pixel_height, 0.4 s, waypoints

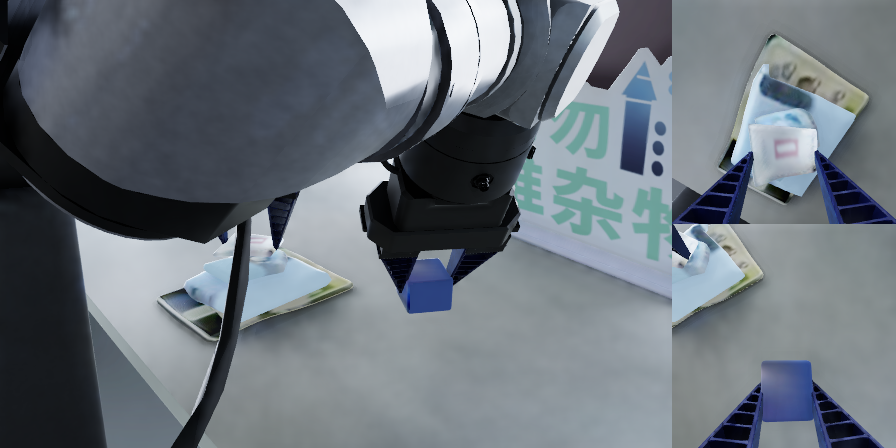R 79 289 581, -9 82 56, 99 0 15, 40. L -94 309 728, 5 98 20, 96 0 -27, 59. Camera 378, 0 37 93, 100 0 0

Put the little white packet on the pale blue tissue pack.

R424280089500500500493 L252238066500499499494
